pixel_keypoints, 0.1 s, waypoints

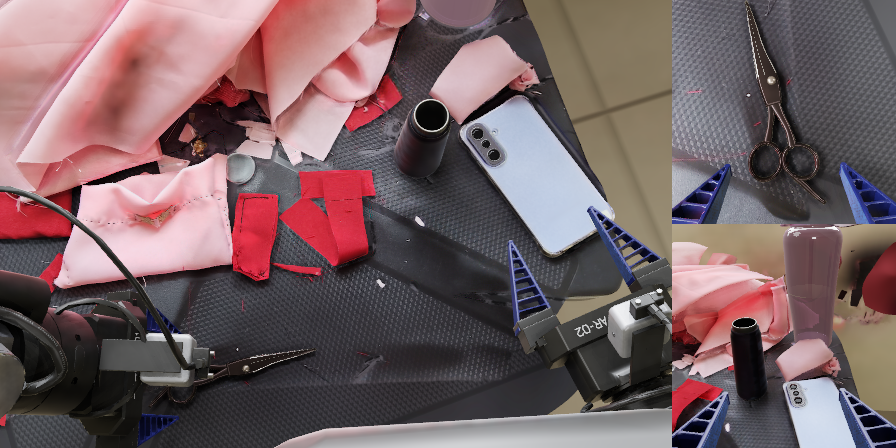R 198 8 810, -39 -86 33, 92 -39 9, 79. L -163 152 894, 50 21 84, -2 97 -24, 80. Camera 932, 0 -24 -97

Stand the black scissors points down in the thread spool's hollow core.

R782693500666547500768481501 L254710500339804499344647500
